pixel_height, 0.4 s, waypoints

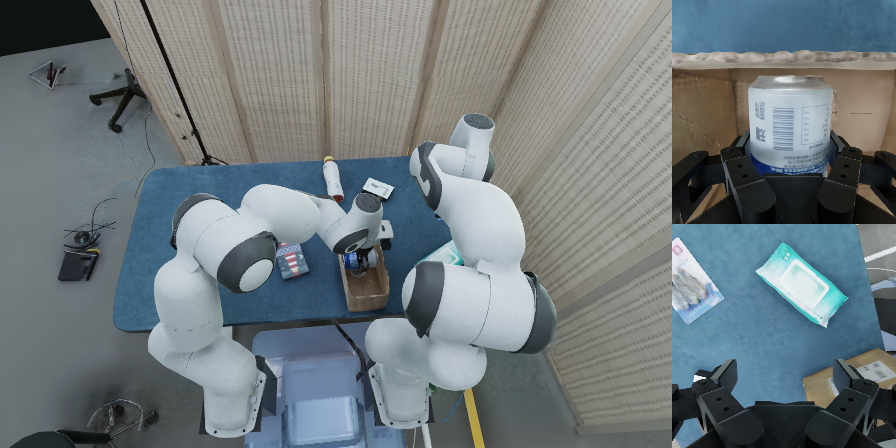R 331 894 636, -1 100 0, -27 0 -96, 85. L 95 1097 547, 0 100 -1, 16 -1 -99, 61. Camera 1198, 1 85 53, 100 -1 0

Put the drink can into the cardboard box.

R441204304 L359262077501499500514
